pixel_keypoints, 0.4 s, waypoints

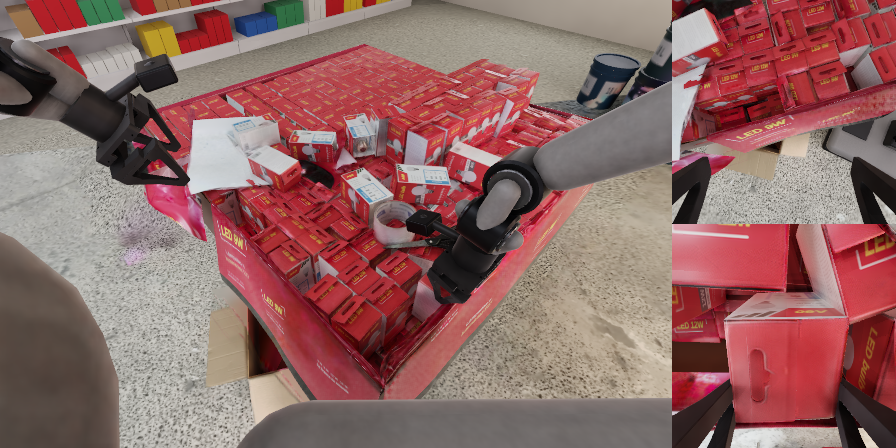R 193 106 556, -6 65 76, 73 -49 47, 57. L -235 -92 486, 52 38 76, 43 66 -62, 89. Base. Camera 500, -1 -69 -73

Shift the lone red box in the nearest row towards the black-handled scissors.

R647526480606611486630572483 L252327496346437499336377498 B500500500
